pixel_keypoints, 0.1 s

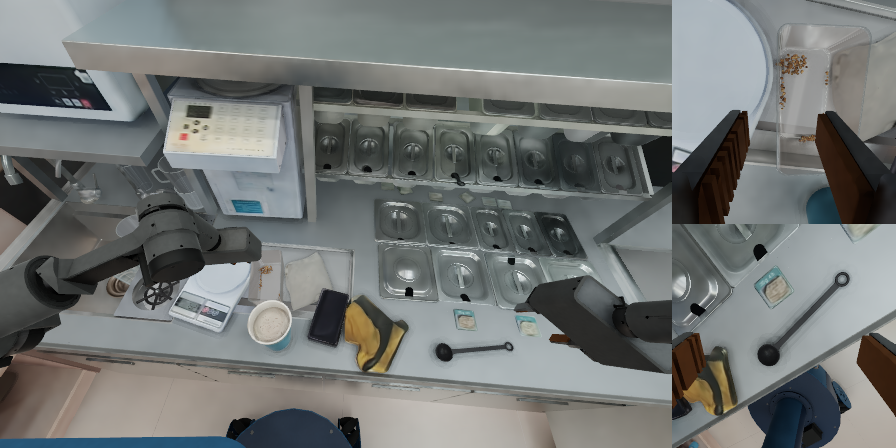R 366 178 496, -6 34 94, 72 67 -19, 68. L -222 83 640, 3 35 94, 100 -8 0, 29. Base. Camera 908, 3 -59 -81

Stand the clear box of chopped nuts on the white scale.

R766646500 L382534533412554527396556527 B500500500
